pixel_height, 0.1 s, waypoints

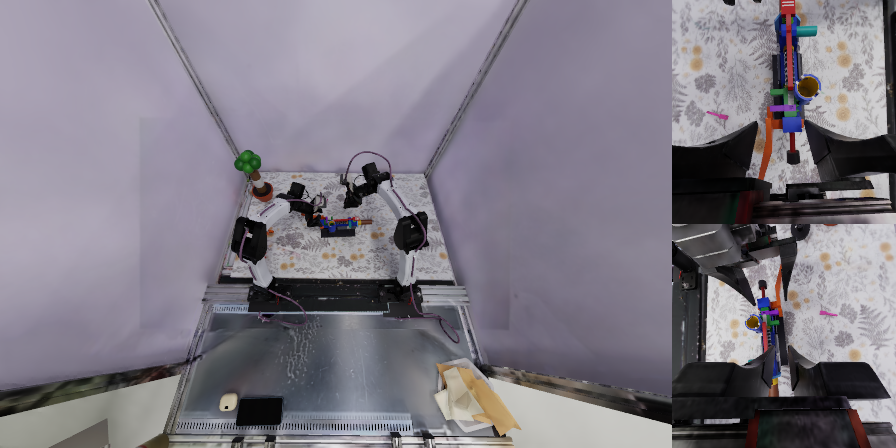R 45 782 562, -83 56 -1, 6 11 99, 24. L -75 854 529, 81 59 5, 5 2 -100, 75. Camera 972, 0 87 50, 100 0 0

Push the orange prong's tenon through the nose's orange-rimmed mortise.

R345204190499500500499 L321220104497500500501
